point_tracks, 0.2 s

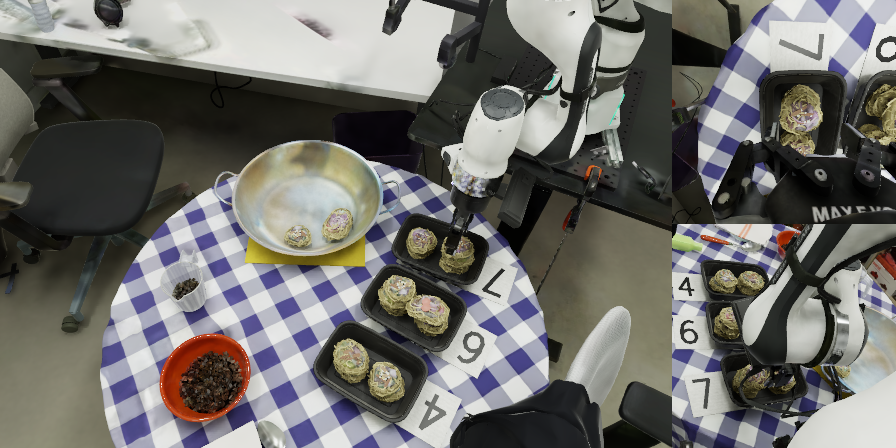R 252 32 1061, -4 67 75, -44 66 -61, 84. Camera 958, 0 -60 -80
0: (468.9, 199.1, 0.971)
1: (462.4, 222.9, 1.093)
2: (448.0, 256.3, 1.029)

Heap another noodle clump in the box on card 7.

0: (457.6, 179.6, 0.939)
1: (455.6, 207.4, 1.058)
2: (432.8, 237.9, 0.999)
